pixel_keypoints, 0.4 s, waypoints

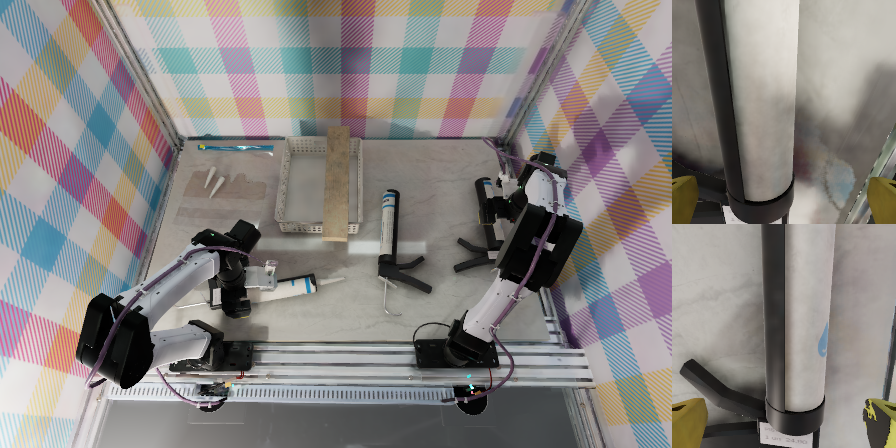R 458 -9 1023, 0 37 93, 100 2 -1, 78. L -242 179 944, -2 54 84, 18 83 -53, 84. Camera 980, -1 -51 -86

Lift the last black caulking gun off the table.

R684468500645495500683495500 L405584570416634572413583560
